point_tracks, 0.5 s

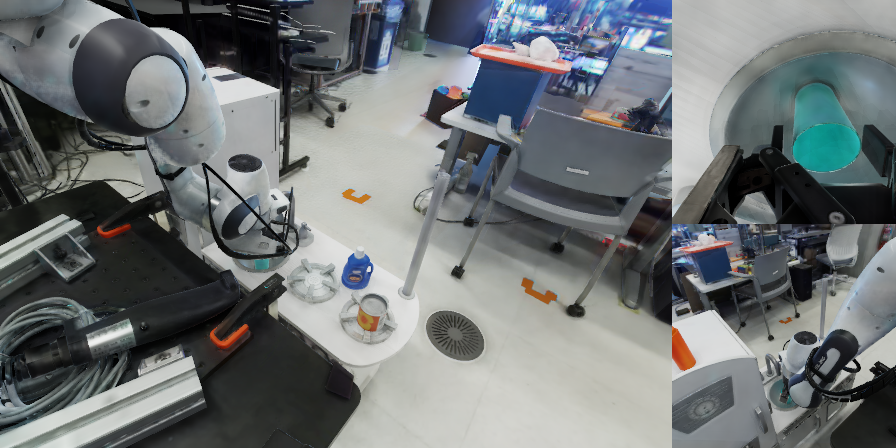R -212 84 964, -8 61 78, -99 -15 2, 63. Camera 675, 10 -78 -61
0: (257.2, 227.9, 0.870)
1: (276.0, 255.6, 0.963)
2: (247.1, 251.2, 0.965)

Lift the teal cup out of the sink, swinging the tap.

0: (256.8, 228.1, 0.868)
1: (275.4, 256.0, 0.961)
2: (246.7, 251.6, 0.963)
